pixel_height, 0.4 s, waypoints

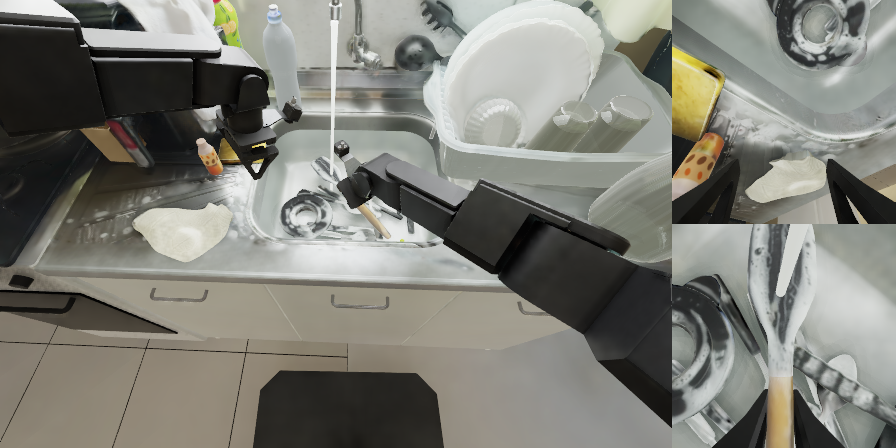R 30 592 429, -26 89 36, 81 0 59, 18. L -173 434 392, -18 98 -10, 57 2 -82, 67. Base. Camera 649, -1 86 50, 100 1 0

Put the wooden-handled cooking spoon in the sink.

R352196049500500500482 L250163214493516504501 B500500500
